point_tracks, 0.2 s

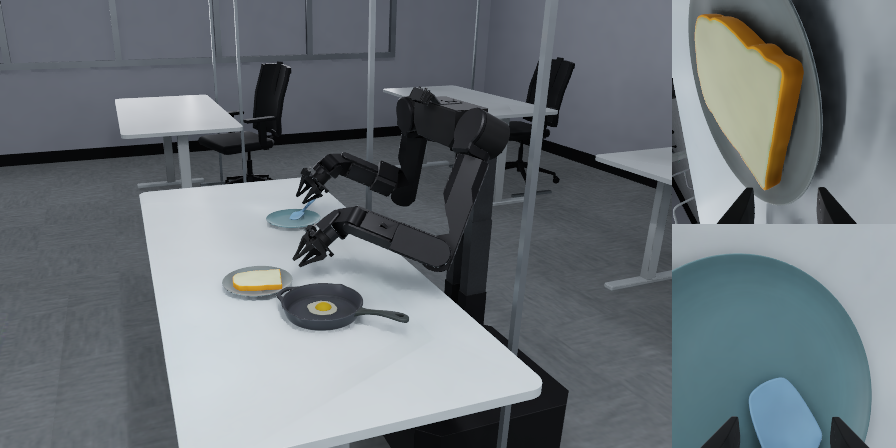R -128 -98 2308, -68 72 14, -58 -64 51, 40. L -110 109 1837, -73 68 -6, 57 66 49, 27. Camera 796, 0 -94 -34
0: (323.4, 174.3, 2.292)
1: (306.3, 202.7, 2.293)
2: (297.5, 192.9, 2.324)
10: (328.6, 233.3, 1.844)
11: (303.9, 265.5, 1.849)
12: (294.4, 255.5, 1.825)

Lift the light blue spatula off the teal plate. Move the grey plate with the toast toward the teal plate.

0: (323.4, 172.2, 2.326)
1: (308.1, 201.0, 2.338)
2: (299.1, 191.0, 2.366)
10: (328.7, 233.3, 1.844)
11: (304.0, 265.6, 1.849)
12: (294.4, 255.4, 1.825)
